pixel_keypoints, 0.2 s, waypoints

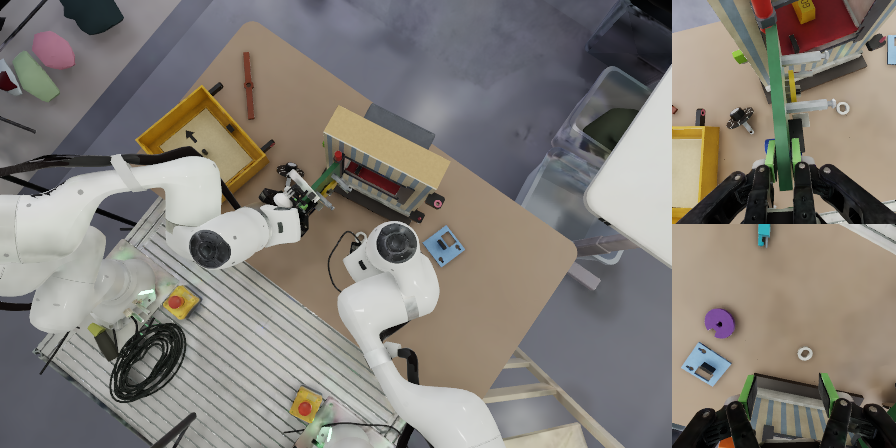R 101 78 1085, 0 13 99, -98 -20 3, 64. L -87 -44 1035, 35 -25 90, 72 68 -10, 13. Camera 1267, 0 -14 -99

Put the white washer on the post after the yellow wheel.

R542535532552545528522536528 L439490500466476500460468499
